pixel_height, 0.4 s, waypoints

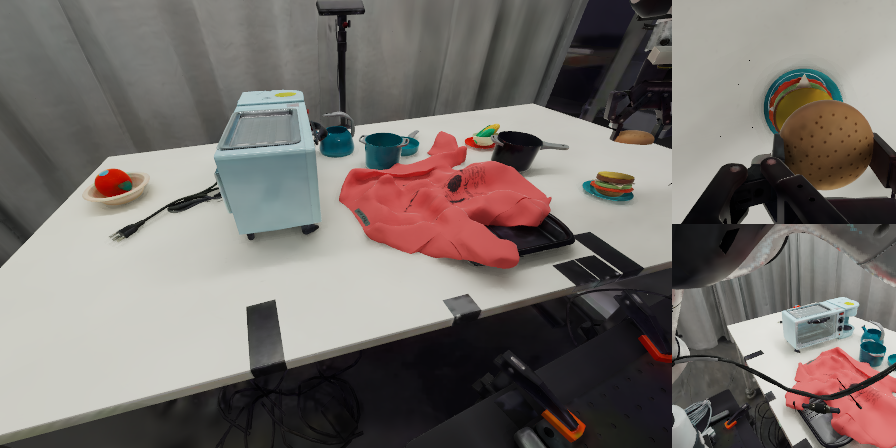R 668 260 609, -2 98 -18, -91 6 41, 63. Camera 399, -2 62 78, 100 4 0

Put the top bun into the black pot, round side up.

R569128134510481500459
